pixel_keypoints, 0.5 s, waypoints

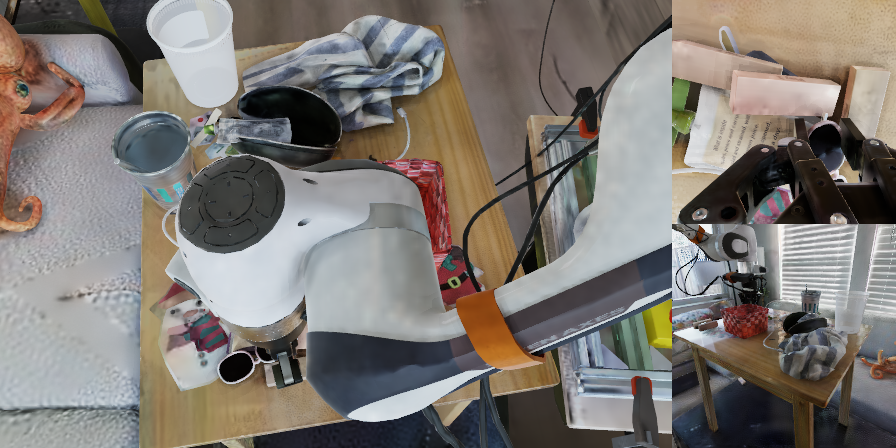R -63 141 636, 1 45 89, 27 86 -44, 30. Camera 660, -1 -45 -89

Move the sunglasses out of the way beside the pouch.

R398619417402661418406687438
